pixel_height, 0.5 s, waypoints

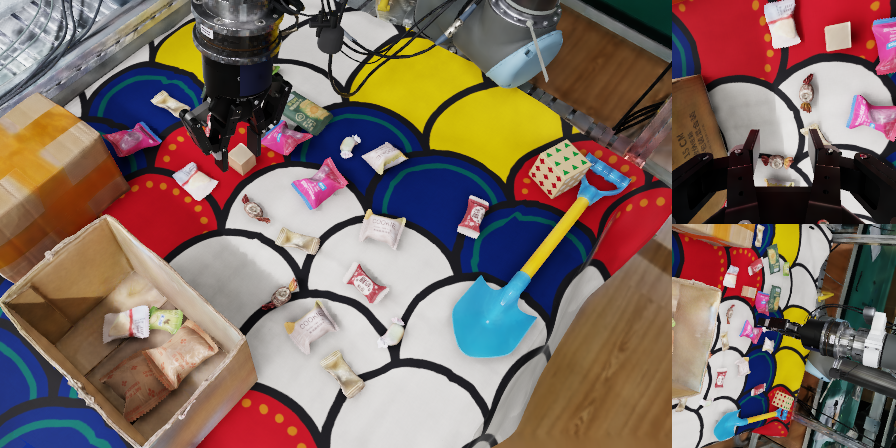R -99 583 429, -9 98 -16, 76 17 63, 45. Camera 744, 4 87 49, 100 -4 0

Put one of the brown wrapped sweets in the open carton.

R249175099497510499501
